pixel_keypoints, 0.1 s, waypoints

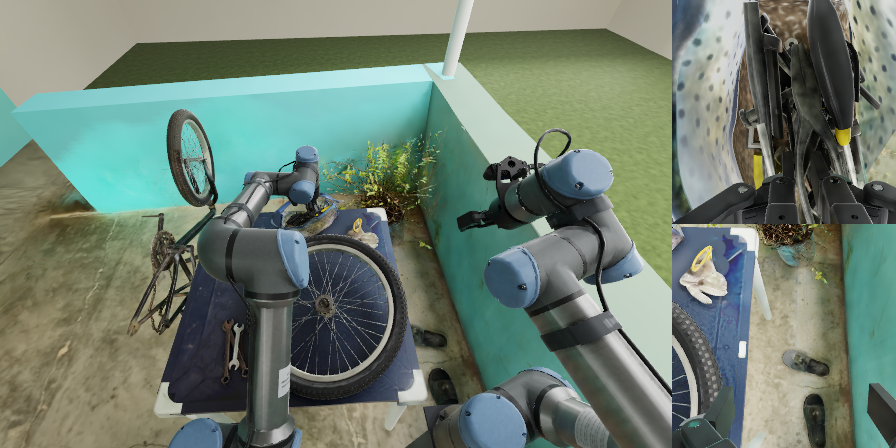R 348 5 736, -3 25 97, 99 -9 5, 87. L -103 -41 1238, -3 61 79, -51 -69 52, 13. Camera 969, -2 -67 -74

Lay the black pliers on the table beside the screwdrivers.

L474455501472479503477490498
